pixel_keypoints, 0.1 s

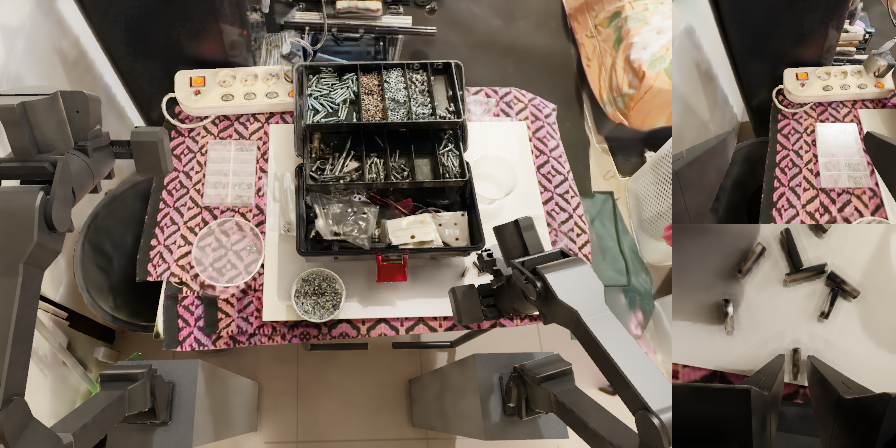R 275 137 841, -3 25 97, 99 -14 7, 14. L -308 -126 679, -1 -49 87, 100 0 1, 86. Camera 848, 1 -36 -93

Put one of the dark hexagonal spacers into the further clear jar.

R683607505650620505661617504 L244416500320367500245367500
